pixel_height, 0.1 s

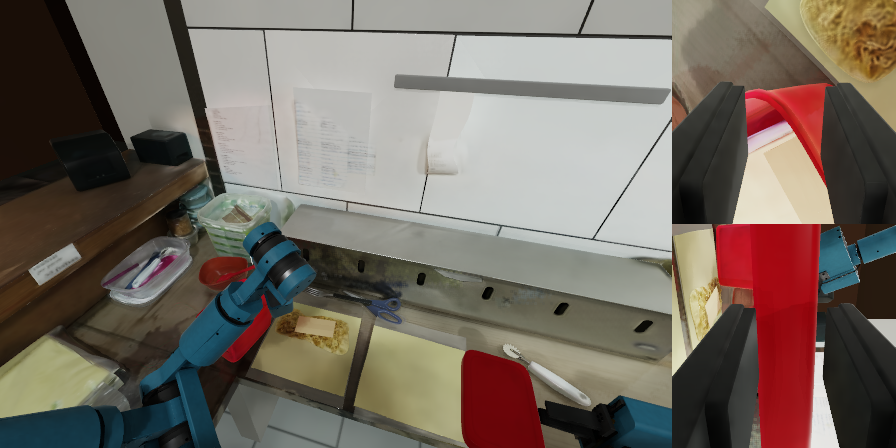R 359 531 207, -96 0 28, 0 -100 -1, 19. L -139 530 465, -11 89 45, 38 45 -81, 21. Base. Camera 689, 0 58 81, 100 -1 0

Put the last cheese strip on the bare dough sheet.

R552414158500500500488 L272293156497492499499 B500500500
